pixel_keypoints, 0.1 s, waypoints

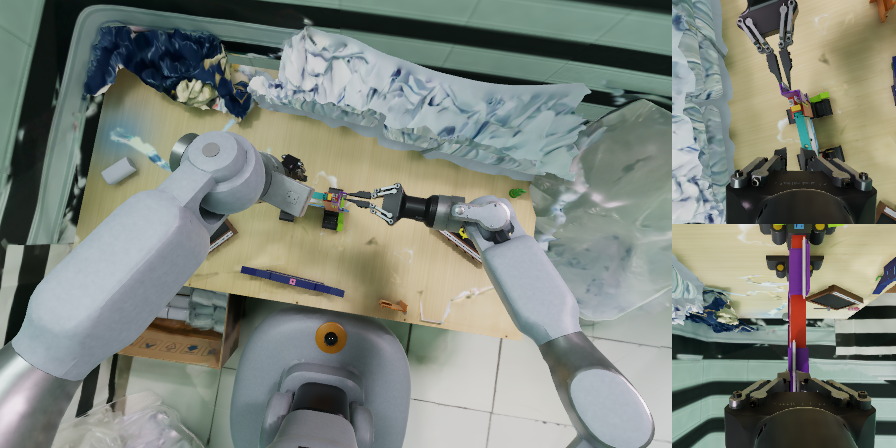R 27 -60 760, -96 -18 23, -20 98 -5, 8. L -68 -81 696, 22 -6 97, -41 90 15, 17. Camera 987, -1 -6 -100

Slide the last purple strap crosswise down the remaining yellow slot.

R566474508513455508511467508 L445436500464451499469431501
